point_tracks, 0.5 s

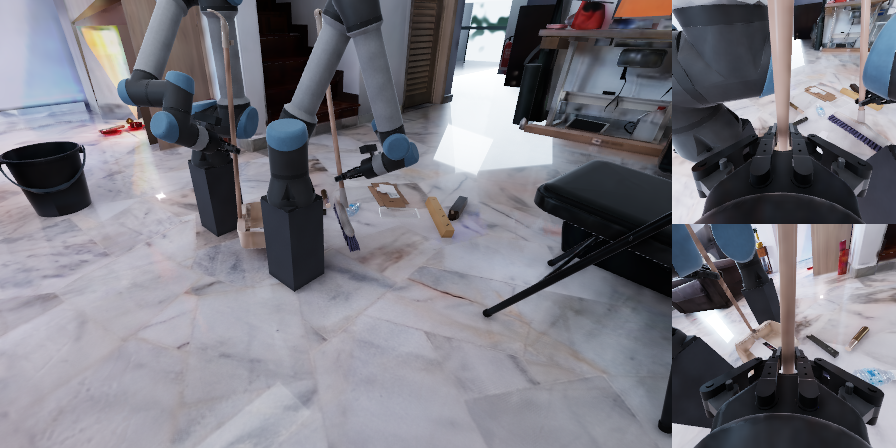R 20 -175 1312, -81 21 55, 51 -22 83, 18. L -359 -259 1209, 40 3 92, 88 29 -39, 16. Camera 770, 0 -87 -49
0: (368.3, 168.6, 1.246)
1: (338.6, 178.5, 1.296)
2: (343.6, 177.4, 1.328)
10: (208.0, 141.4, 1.099)
11: (237.3, 151.0, 1.202)
12: (229.4, 148.8, 1.216)

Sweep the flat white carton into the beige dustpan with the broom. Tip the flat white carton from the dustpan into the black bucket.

0: (370.6, 167.4, 1.245)
1: (342.1, 177.3, 1.303)
2: (344.8, 176.7, 1.320)
10: (205.7, 141.0, 1.096)
11: (233.5, 150.0, 1.202)
12: (229.1, 148.9, 1.210)
